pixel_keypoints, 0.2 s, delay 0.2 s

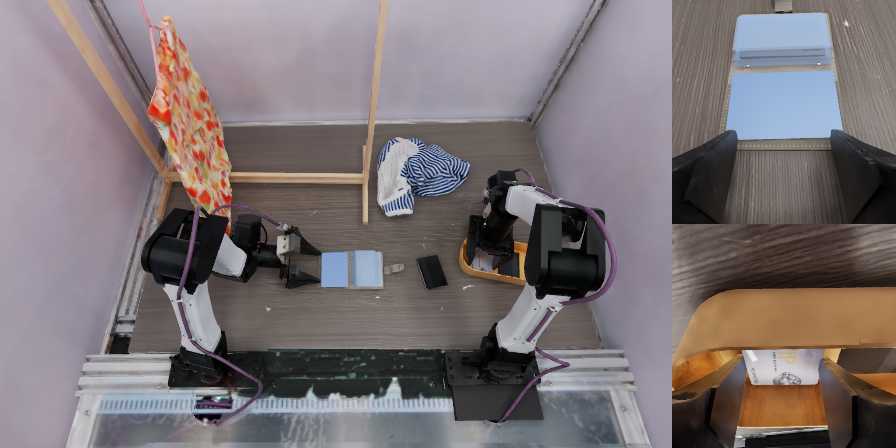R 370 94 1032, 5 50 86, 97 17 -15, 54. L -49 104 1024, 98 9 15, 0 87 -49, 71. Camera 968, -2 -50 -87

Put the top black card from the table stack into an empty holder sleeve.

R660521494629550496665559494 L432556500480585502481539498
